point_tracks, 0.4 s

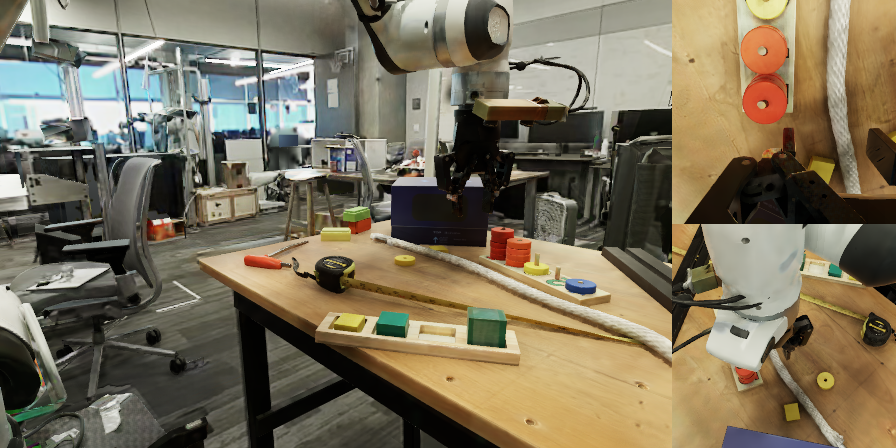R 231 -24 724, 3 97 22, -95 10 -30, 52. Camera 233, -2 -98 -21
0: (475.9, 136.9, 0.697)
1: (491.0, 207.6, 0.735)
2: (454.4, 211.5, 0.713)

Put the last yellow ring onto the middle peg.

0: (406.1, 169.1, 0.729)
1: (423.4, 235.9, 0.764)
2: (386.5, 239.7, 0.742)
